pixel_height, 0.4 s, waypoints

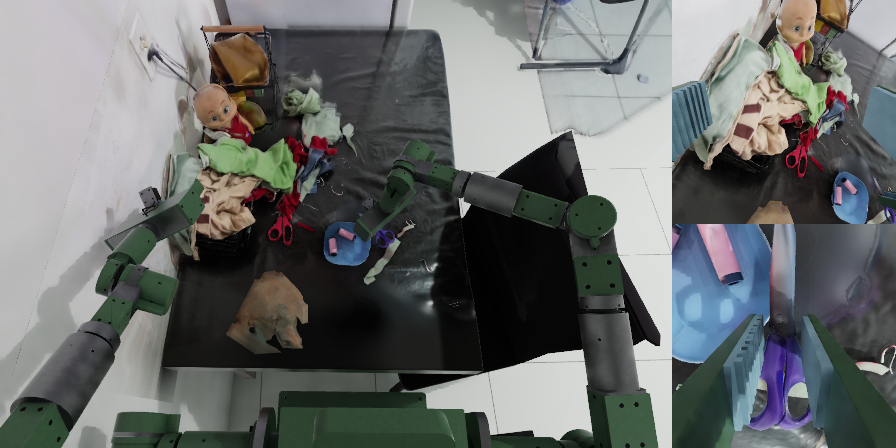R 97 1029 477, -9 99 10, 72 0 69, 21. L -312 756 418, 1 61 79, 89 -36 27, 86. Camera 1105, 0 90 43, 100 0 0

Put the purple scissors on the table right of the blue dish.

R427216072496501497479 L178197350500500500500
